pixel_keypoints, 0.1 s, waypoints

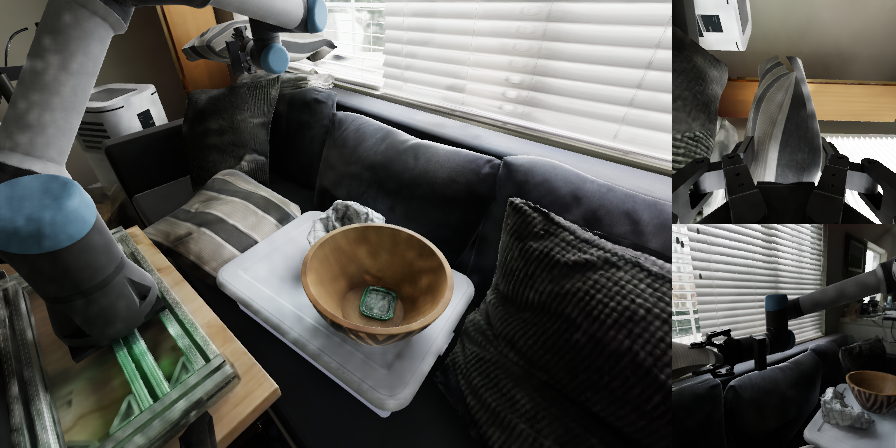R -324 -584 1086, -56 -48 67, -8 -78 -62, 55. Camera 764, -7 -79 -61

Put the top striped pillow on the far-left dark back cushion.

R429263544417263530414247554
